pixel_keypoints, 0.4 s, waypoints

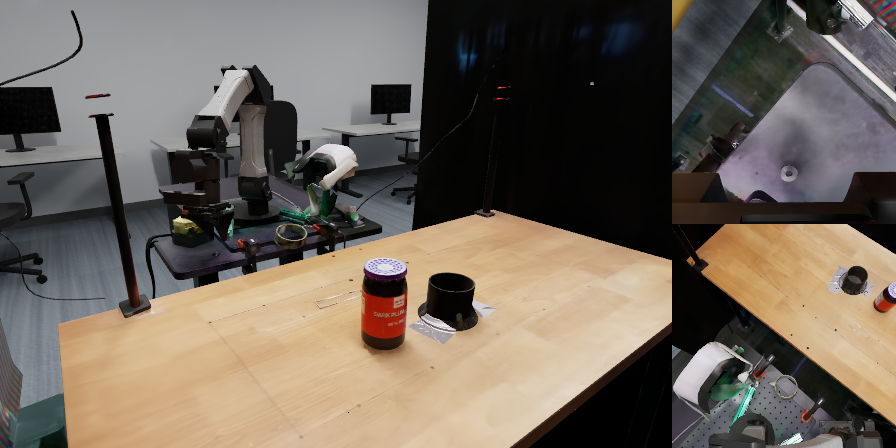R -293 29 1037, -4 98 20, -96 -9 27, 32. Camera 400, 0 -95 -33

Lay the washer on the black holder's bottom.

R382471509392544507371539510
